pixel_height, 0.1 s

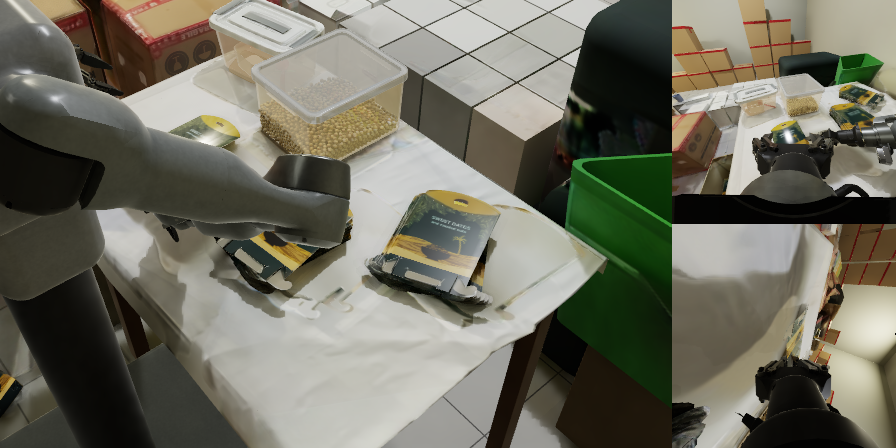R -295 1000 1166, -11 49 86, -41 -81 41, 12. L -418 821 1189, 73 60 34, 41 2 -91, 89. Camera 1033, 0 71 70, 100 0 0

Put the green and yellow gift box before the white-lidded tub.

R190162025495500496510
